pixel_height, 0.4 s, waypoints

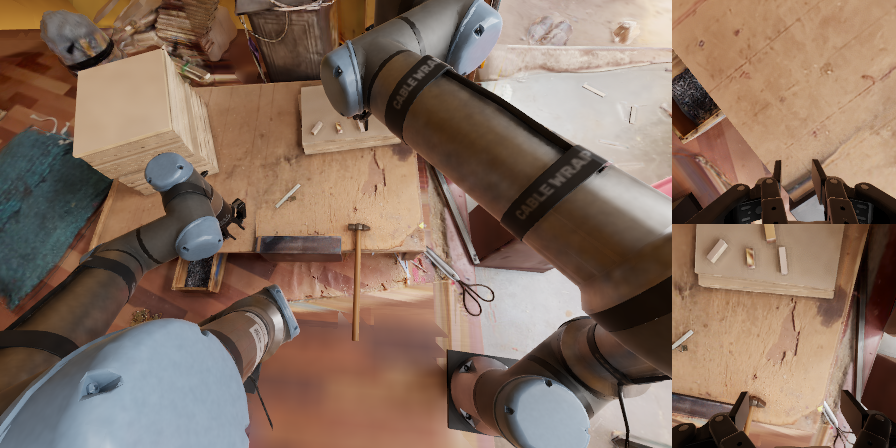R 77 515 454, 0 100 0, 98 0 19, 87. L -331 712 273, 0 100 0, 61 0 79, 33. Camera 767, -6 93 37, 100 7 0

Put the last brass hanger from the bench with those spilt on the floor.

R384124252500500500501 L284201050500502500499
